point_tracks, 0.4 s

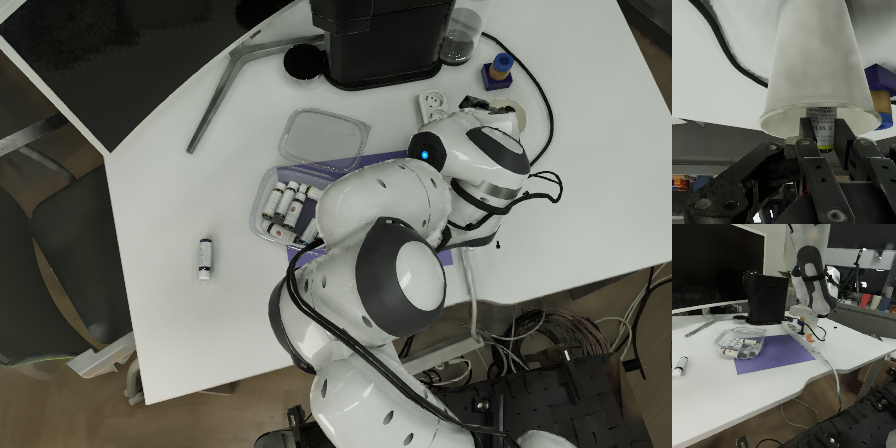R 325 -207 1155, 56 -30 77, -68 -70 22, 21. Camera 1163, 0 -29 -96
0: (480.5, 128.2, 1.062)
1: (511.4, 124.1, 1.150)
2: (495.7, 110.1, 1.159)

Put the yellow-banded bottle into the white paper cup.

0: (481.4, 127.5, 1.065)
1: (508.4, 118.9, 1.155)
2: (500.7, 112.1, 1.159)
